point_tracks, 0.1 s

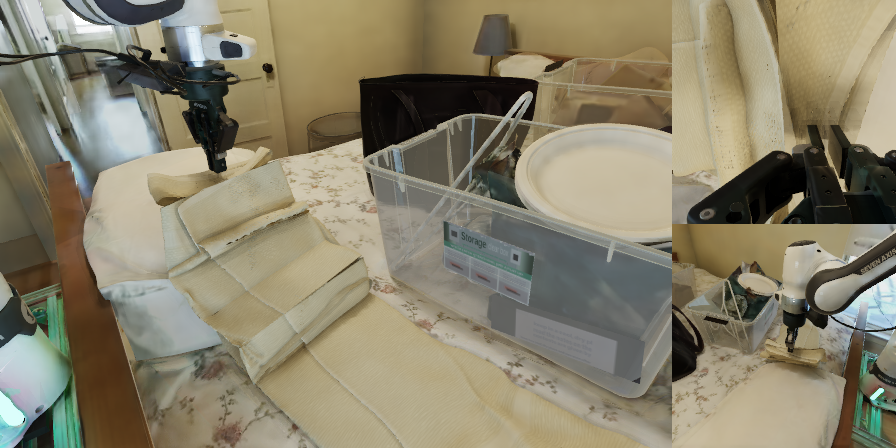R -203 -104 723, 3 86 50, -72 -33 61, 12. Camera 539, -4 -86 -51
0: (204.5, 92.1, 0.663)
1: (222.6, 165.9, 0.713)
2: (212.4, 161.4, 0.732)

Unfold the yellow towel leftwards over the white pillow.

0: (190.2, 77.9, 0.678)
1: (207.7, 150.1, 0.733)
2: (201.7, 147.5, 0.746)
